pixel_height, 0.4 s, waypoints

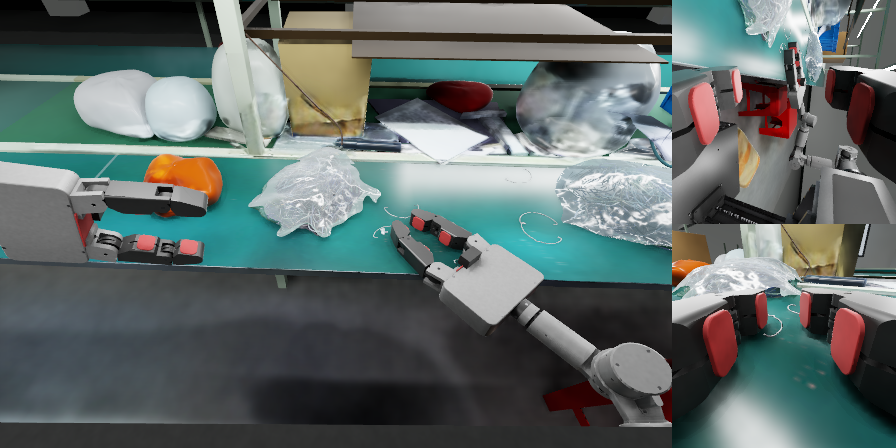R 168 552 530, -60 4 80, 80 1 60, 50. L -257 435 401, 93 31 17, 32 -95 -1, 106. Base. Head 0 46. Camera 574, 0 72 69, 100 0 0

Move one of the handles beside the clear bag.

R405224020500499500506 L197230139 B500500500
